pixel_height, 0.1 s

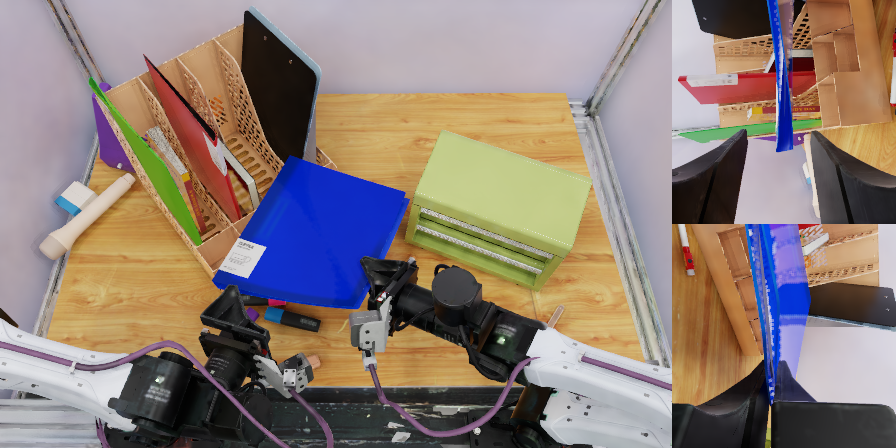R 39 766 374, -84 25 49, -2 -91 42, 6. L -151 758 312, 34 22 91, 7 96 -26, 46. Camera 972, -1 86 51, 100 1 0

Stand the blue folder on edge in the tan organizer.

R363255252482505513494 L222303212504493503499
